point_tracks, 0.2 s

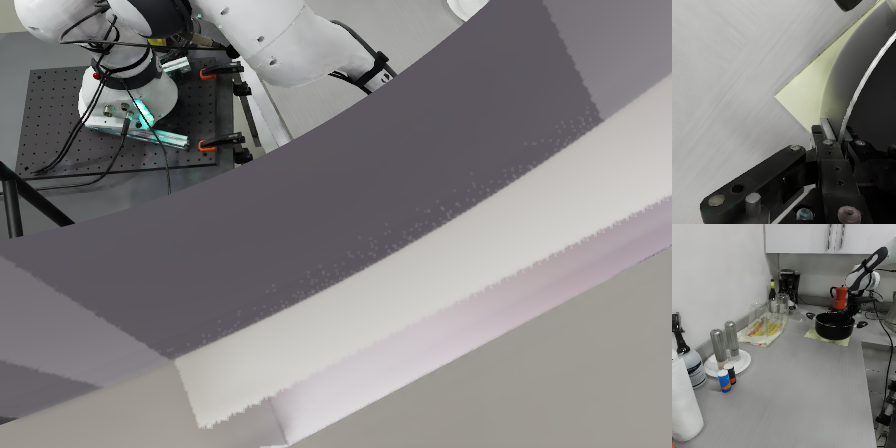R 145 38 1067, 0 38 93, 41 -84 34, 4. Camera 1100, 0 -38 -92
0: (415.7, 220.2, 0.955)
1: (405.2, 248.1, 1.062)
2: (409.6, 237.9, 1.071)

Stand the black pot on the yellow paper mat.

0: (416.9, 226.3, 0.964)
1: (406.9, 252.8, 1.072)
2: (410.3, 244.1, 1.079)
